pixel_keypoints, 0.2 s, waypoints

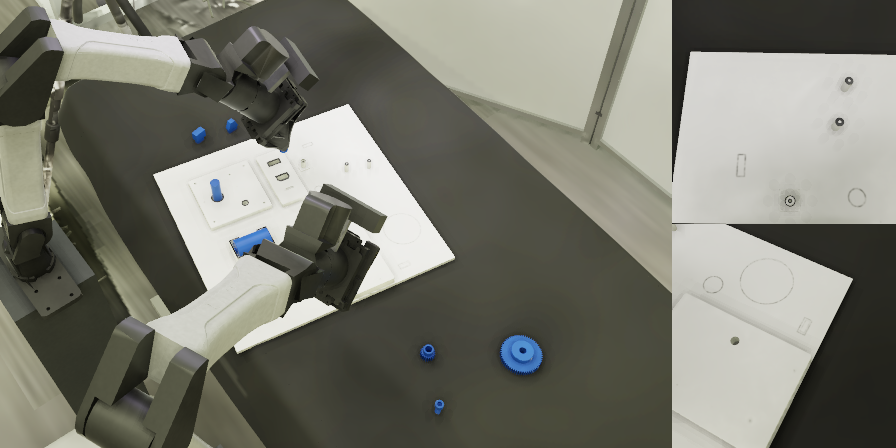R 6 94 1162, 39 0 92, 81 47 -35, 38. L -93 -135 1349, 54 24 80, 45 73 -52, 10. Camera 1098, 0 -58 -81

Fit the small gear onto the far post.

R479628478504596478538632474 L399349503447393505441381501
